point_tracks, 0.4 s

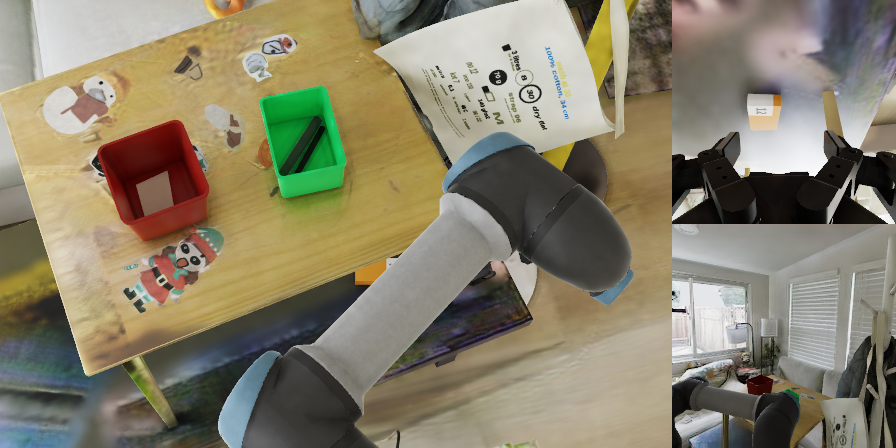R 216 71 1764, -72 39 57, 13 89 -44, 75. Camera 1744, 0 -42 -91
0: (496.1, 236.6, 1.696)
1: (441.3, 238.6, 1.785)
2: (450.4, 282.1, 1.743)

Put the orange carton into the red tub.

0: (464.0, 231.1, 1.754)
1: (410.4, 236.8, 1.837)
2: (422.2, 278.1, 1.795)
